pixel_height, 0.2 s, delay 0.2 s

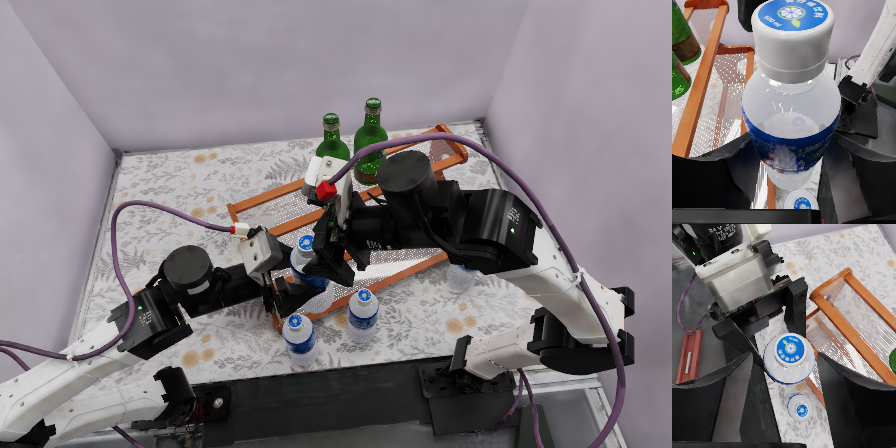R -46 513 290, -90 40 18, 19 -1 98, 60. L -50 609 299, 93 8 36, 36 -1 -93, 53. Camera 953, -2 84 54, 100 2 0

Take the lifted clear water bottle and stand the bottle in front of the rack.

R301245433499504502499 L314272343500500500459
